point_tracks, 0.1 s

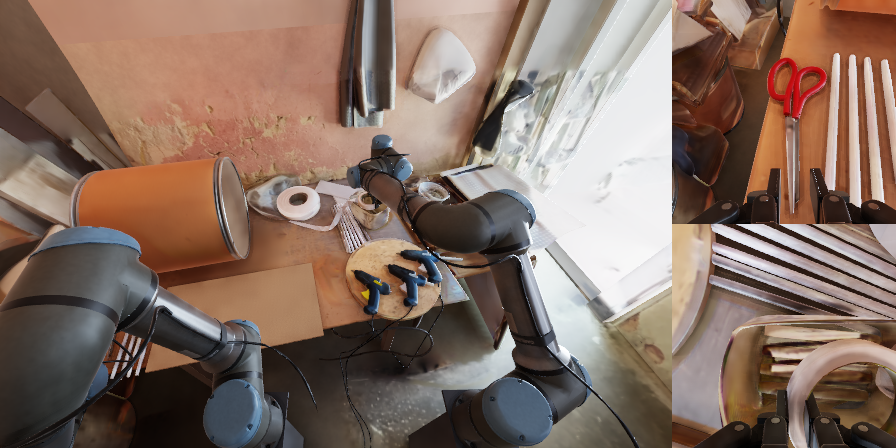R 178 -87 1192, 2 69 72, -59 -58 56, 14. L -733 383 812, -23 7 97, 93 -28 24, 25. Camera 911, -1 -69 -72
0: (378.3, 183.1, 1.106)
1: (378.3, 206.7, 1.183)
2: (373.1, 202.6, 1.202)
10: (65.9, 367.5, 0.696)
11: (104.0, 346.7, 0.818)
12: (87.3, 352.4, 0.807)

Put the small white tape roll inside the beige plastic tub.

0: (377.9, 186.1, 1.117)
1: (376.9, 208.4, 1.198)
2: (373.8, 206.0, 1.209)
10: (65.8, 367.5, 0.696)
11: (104.0, 346.8, 0.817)
12: (87.4, 352.4, 0.807)
